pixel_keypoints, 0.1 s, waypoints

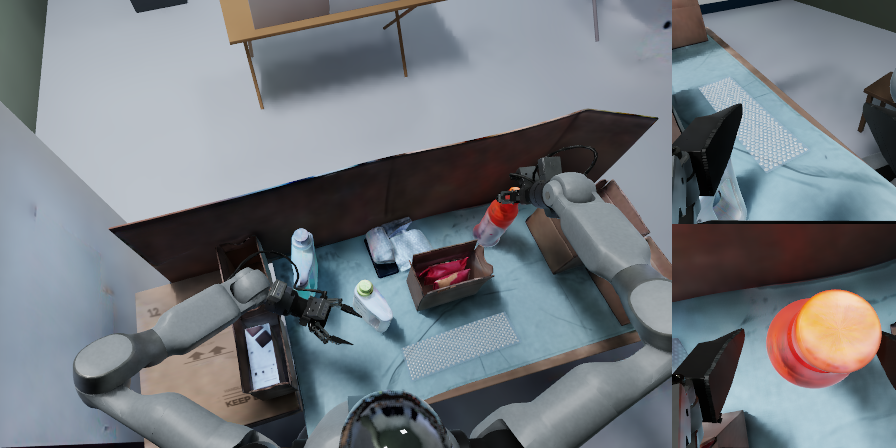R 526 -81 1202, -2 -3 100, 100 -8 2, 76. L 49 274 1028, 92 39 7, -33 84 -43, 74. Camera 1307, -2 -47 -88

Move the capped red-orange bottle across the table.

R703452499661468489690448504 L477631499513686498525630501
